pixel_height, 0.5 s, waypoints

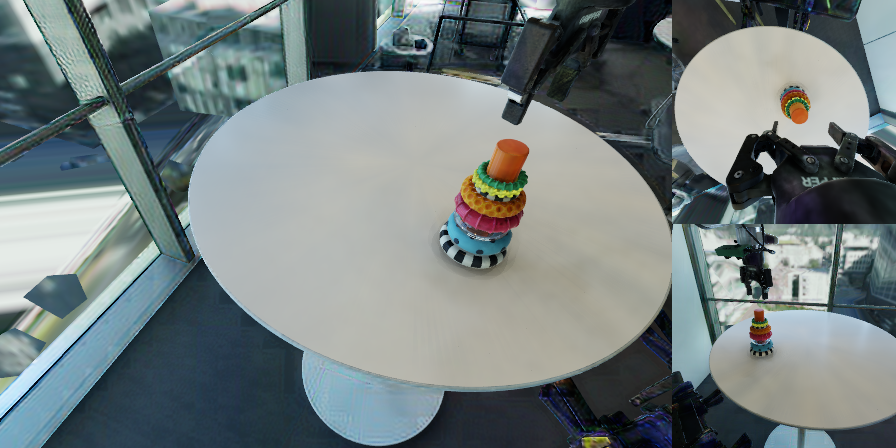R 232 204 385, -1 100 2, -80 0 -60, 88. Camera 449, 1 72 70, 100 -1 0

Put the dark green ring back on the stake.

R532109246497500499501
